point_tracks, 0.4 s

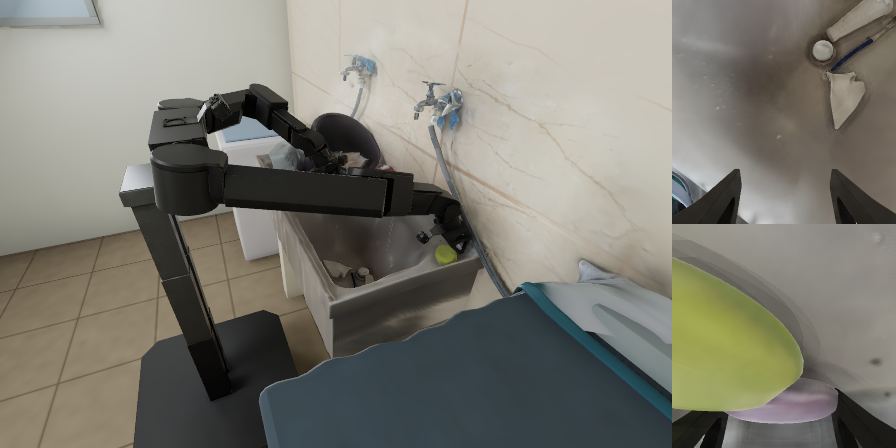R 373 64 1017, 38 71 59, -22 -55 81, 60. L -11 -134 1180, 39 84 38, -52 54 -67, 53. Camera 855, 0 -83 -56
0: (448.8, 216.8, 0.947)
1: (462.5, 252.6, 0.985)
2: (449.4, 237.2, 1.049)
10: (319.1, 156.4, 1.135)
11: (327.4, 191.7, 1.156)
12: (338.0, 182.2, 1.205)

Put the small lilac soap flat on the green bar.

0: (447.6, 208.6, 0.931)
1: (461.1, 244.9, 0.972)
2: (448.5, 230.4, 1.033)
10: (319.1, 156.4, 1.135)
11: (327.3, 191.8, 1.155)
12: (338.1, 182.2, 1.205)
